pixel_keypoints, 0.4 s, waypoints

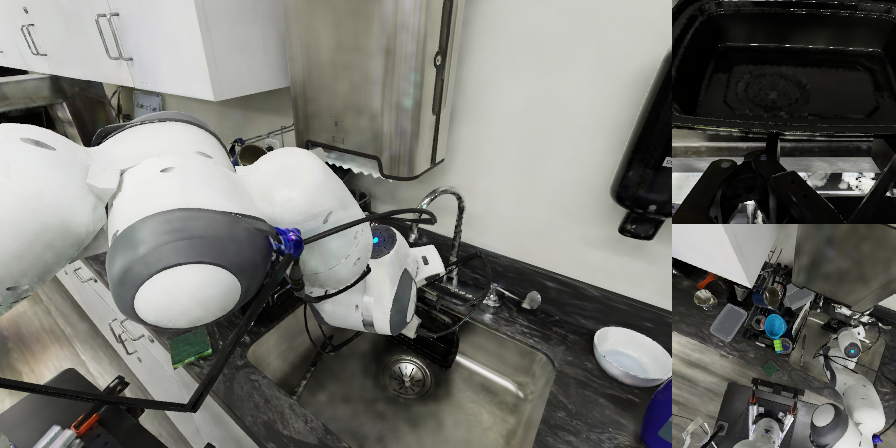R 201 185 847, 39 46 80, -77 -31 56, 70. Camera 742, -4 -86 -51

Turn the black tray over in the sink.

R563611517588648514560626509
